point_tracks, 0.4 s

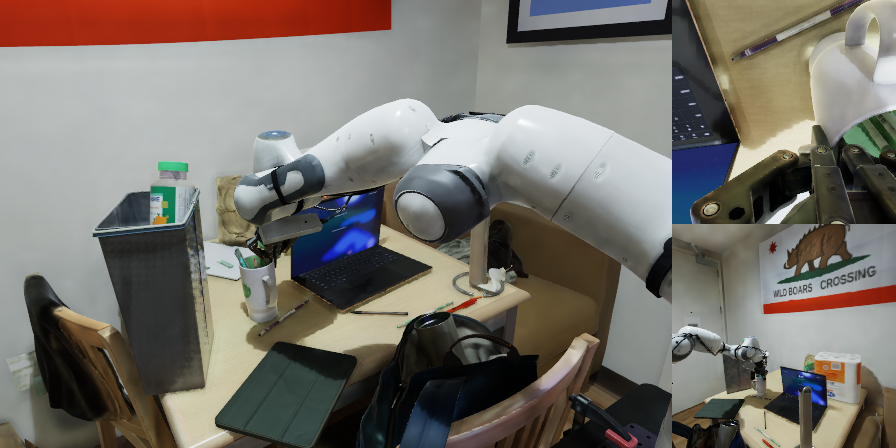R -158 96 1108, -10 80 59, -88 21 -44, 6. Camera 621, -4 -93 -36
0: (272.9, 224.0, 1.037)
1: (276.8, 261.8, 1.114)
2: (266.9, 264.4, 1.102)

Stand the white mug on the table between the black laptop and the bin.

0: (273.0, 225.4, 1.037)
1: (282.8, 261.7, 1.120)
2: (261.6, 267.4, 1.095)
